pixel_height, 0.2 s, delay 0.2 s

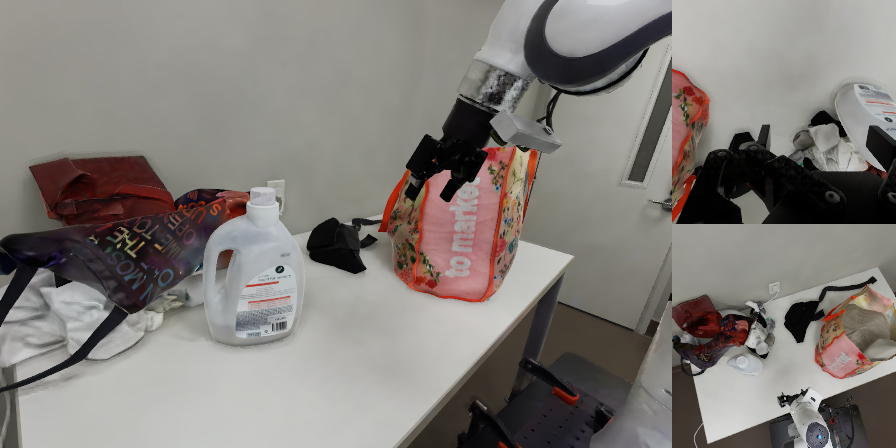R 169 126 551, -28 94 22, -82 -11 -56, 89. Camera 440, 2 32 95, 100 -7 0

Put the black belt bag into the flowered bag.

R374199277507518497500
